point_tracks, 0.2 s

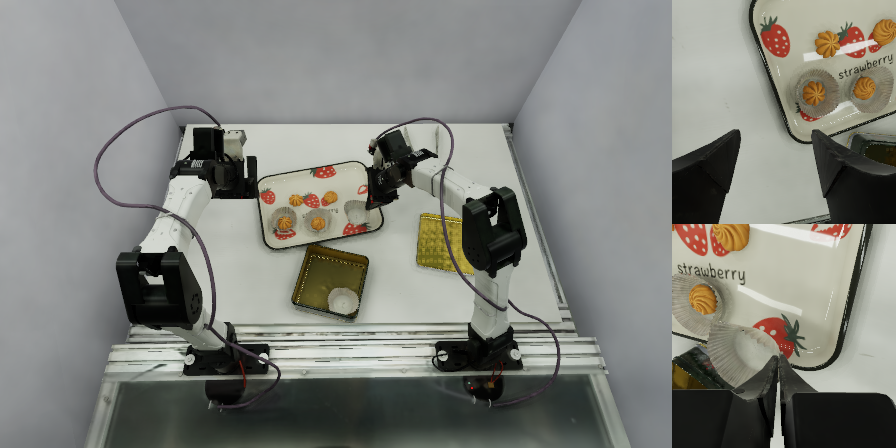R 91 -54 1037, -42 21 88, 90 -3 44, 1. L -238 -79 950, 15 -7 99, 99 0 -15, 62. Camera 952, 0 -50 -86
0: (392.4, 192.9, 0.931)
1: (365.2, 204.9, 1.032)
2: (371.8, 204.8, 1.041)
10: (222.3, 193.0, 0.832)
11: (258.8, 193.2, 0.944)
12: (228.7, 193.7, 0.956)

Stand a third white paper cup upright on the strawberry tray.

0: (392.5, 192.0, 0.954)
1: (365.1, 203.6, 1.054)
2: (371.0, 203.6, 1.063)
10: (222.3, 193.0, 0.831)
11: (258.9, 193.1, 0.943)
12: (228.5, 193.6, 0.956)
